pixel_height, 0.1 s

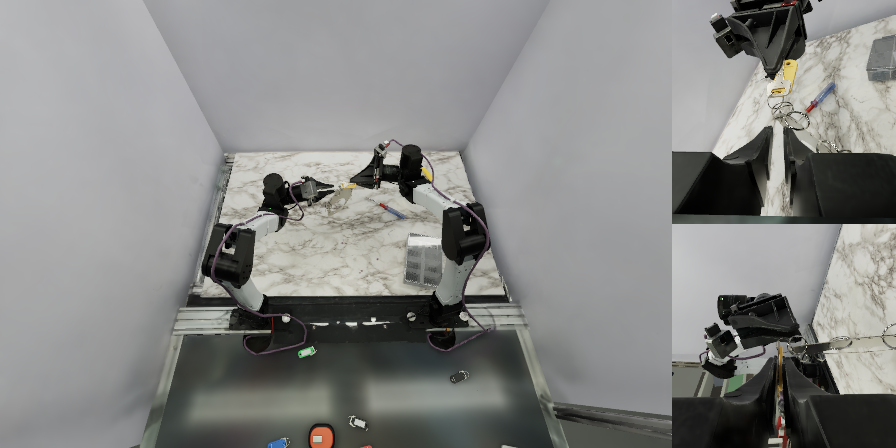R 64 700 575, -98 7 17, 10 98 16, 3. L -14 720 551, 97 -4 24, 24 41 -88, 9. Camera 952, 0 87 50, 100 0 0

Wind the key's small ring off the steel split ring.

R354179252500500500497 L333186236501498500499
